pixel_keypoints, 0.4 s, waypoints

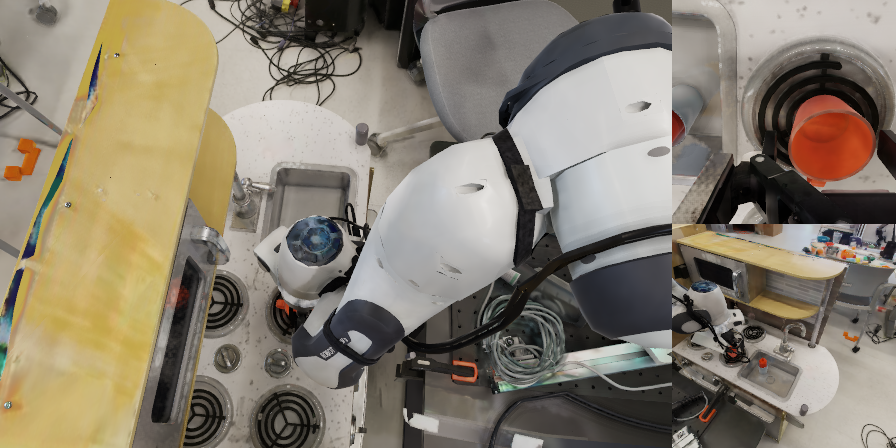R -66 150 917, -10 39 92, 1 92 -39, 76. Camera 952, 0 -39 -92

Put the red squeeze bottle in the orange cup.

R469562477466559478465631480
